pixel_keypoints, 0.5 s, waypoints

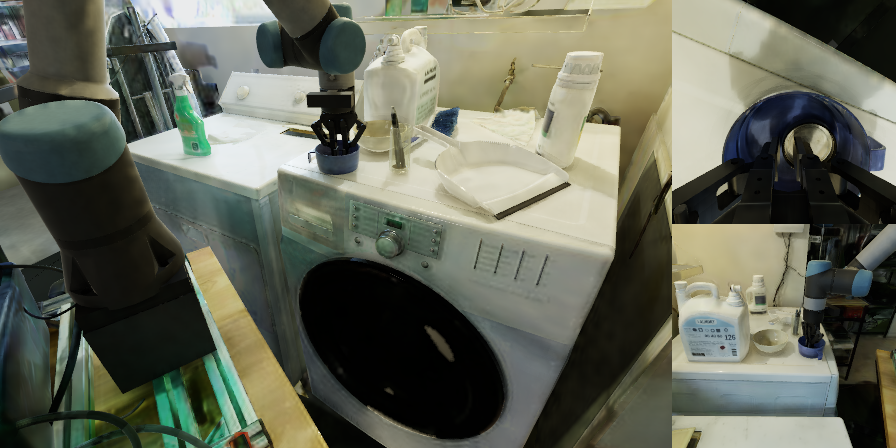R 11 -163 815, 6 84 55, -97 -7 22, 14. Camera 337, -5 -84 -54

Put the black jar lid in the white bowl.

R502321498509399500501398497
